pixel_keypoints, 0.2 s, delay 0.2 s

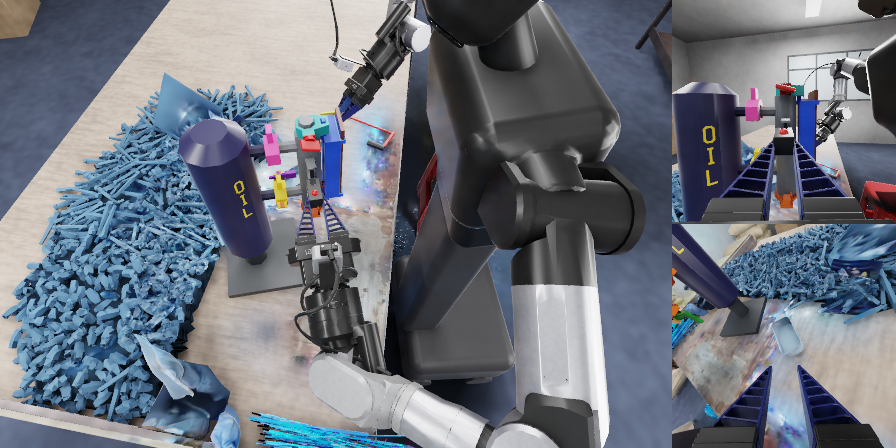R 1 -287 1035, -68 71 22, -31 -54 79, 34. L -35 -40 649, -17 -96 21, 98 -15 11, 24. Camera 887, 0 -53 -85

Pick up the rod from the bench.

R534295522510351540507343534 L490563506485460502474462506
